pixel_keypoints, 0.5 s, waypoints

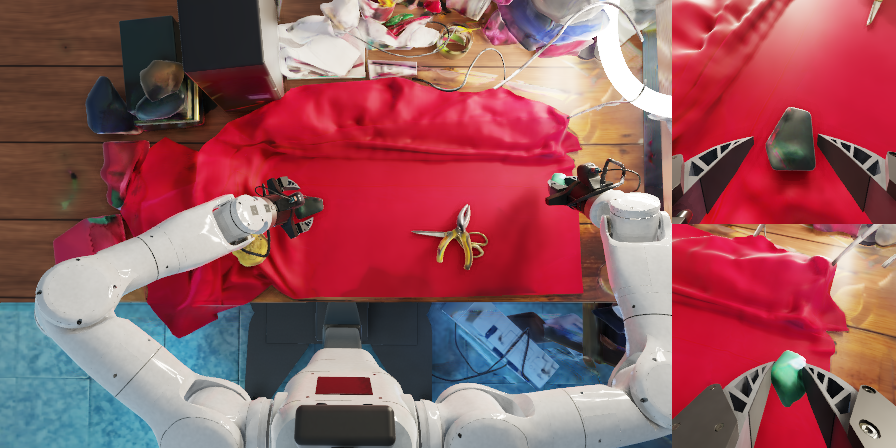R 542 -97 1050, -11 -41 91, 97 -26 0, 30. L -85 -51 1095, 46 -17 87, 39 92 -3, 89. Camera 1123, -1 -3 -100

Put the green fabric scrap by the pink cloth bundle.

R752467500716442500724439500 L440483511474501510459446510
